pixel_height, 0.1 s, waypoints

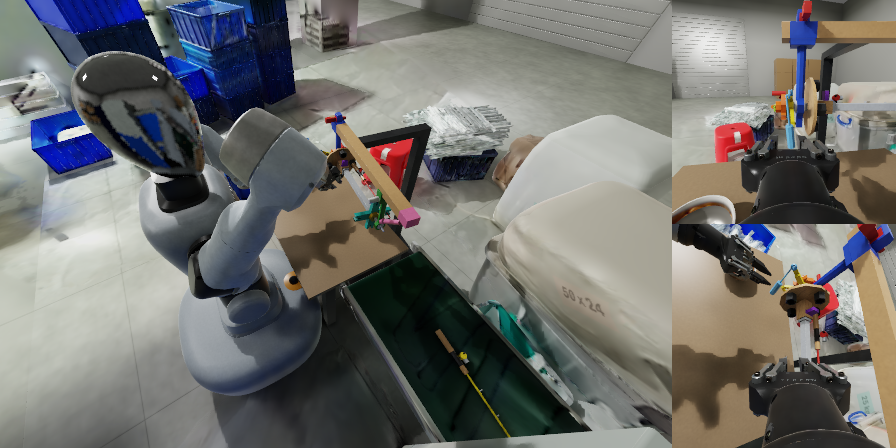R 5 635 731, 32 75 58, 76 -57 31, 21. L -101 720 944, 92 16 35, 36 -1 -93, 33. Camera 1304, 0 76 65, 100 0 0

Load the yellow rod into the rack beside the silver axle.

R338184670500501500501 L311168584500500501501
